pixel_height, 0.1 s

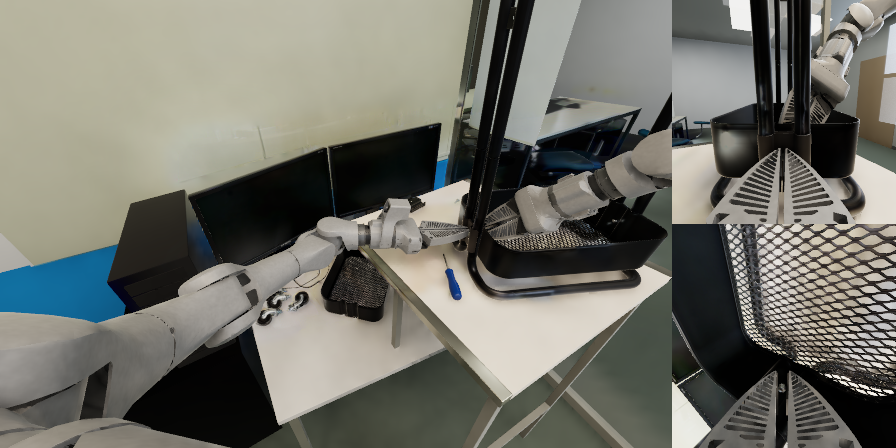R 329 444 546, -49 73 48, 2 56 -83, 12. L 281 442 550, 100 7 2, 2 0 -100, 3. Base. Head 13 36. Camera 548, -5 58 82, 100 9 0

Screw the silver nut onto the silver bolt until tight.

R482231108511499499501 L462232105500500500501 B500500500 E500500
